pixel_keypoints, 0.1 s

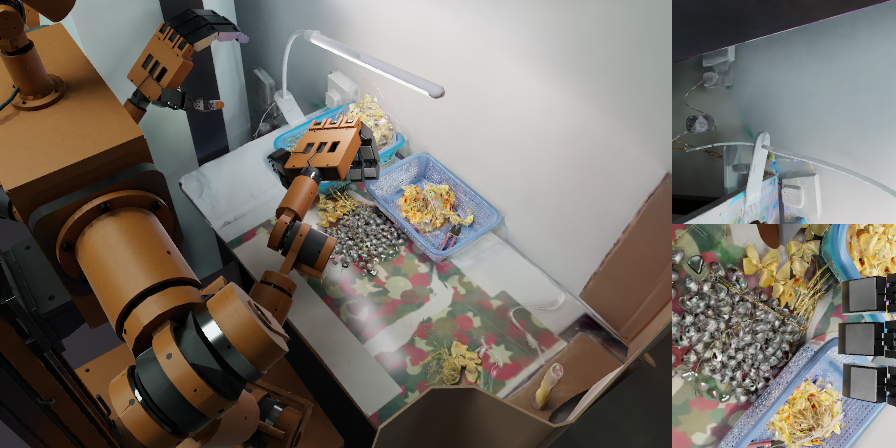R -20 -77 1303, 9 77 63, -94 28 -20, 61, tips -130 -49 135, -162 -117 132, -140 -147 130, -116 -173 117. L -292 -341 1446, 46 26 85, 1 -96 29, 121, tips -132 38 143, -217 178 106, -192 209 104, -161 233 94. Camera 1049, 0 -65 -76

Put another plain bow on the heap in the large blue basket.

R470428481494488482461502484t500500500i500500500m500500500r500500500 L348255502383254501379330502t500500500i501500501m501499501r501499501
